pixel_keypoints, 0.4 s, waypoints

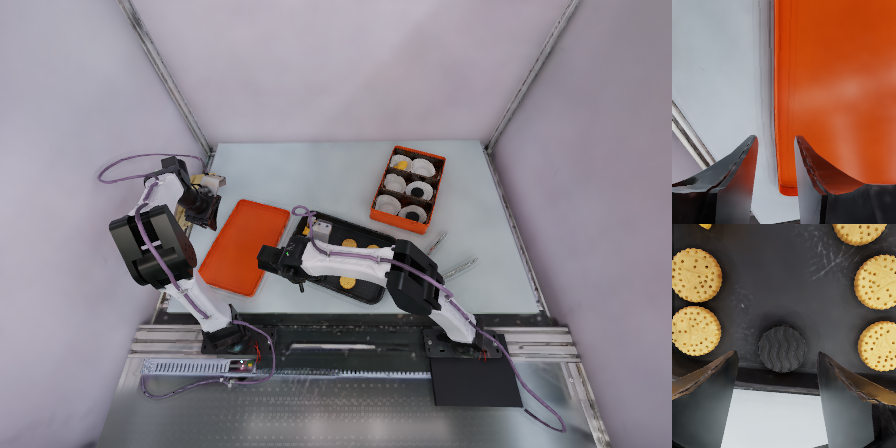R -61 117 840, 20 -15 97, 95 26 -16, 57. L -402 3 906, 11 29 95, 95 24 -18, 27. Camera 857, -3 -51 -86

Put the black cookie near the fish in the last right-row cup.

R469588547468562542494575540 L352484500380504501369500499
